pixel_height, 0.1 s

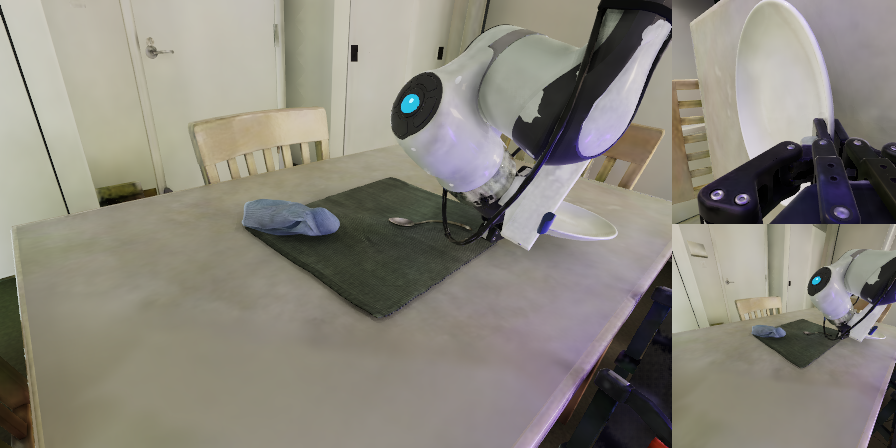R 323 262 531, 70 58 42, -50 81 -30, 7. Camera 322, 2 47 88, 100 -4 0

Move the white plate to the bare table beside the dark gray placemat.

R528218068500500499493
